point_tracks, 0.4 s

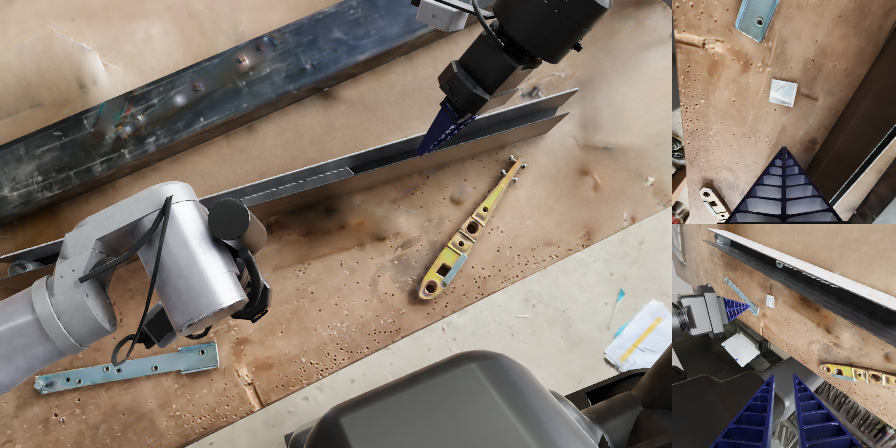R 106 -91 685, -56 55 62, 57 -29 77, 21. L -121 70 781, 0 19 98, -64 -75 14, 0. Camera 891, 0 -18 -98
0: (503.6, 72.3, 0.611)
1: (419.1, 149.0, 0.669)
2: (434.8, 142.5, 0.701)
10: (228.3, 266.8, 0.663)
11: (239.7, 271.5, 0.782)
12: (249.1, 283.1, 0.779)

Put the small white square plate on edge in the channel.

0: (503.5, 72.4, 0.611)
1: (419.3, 149.1, 0.669)
2: (434.8, 142.7, 0.700)
10: (227.9, 273.1, 0.684)
11: (227.8, 260.2, 0.808)
12: (259.9, 304.4, 0.797)
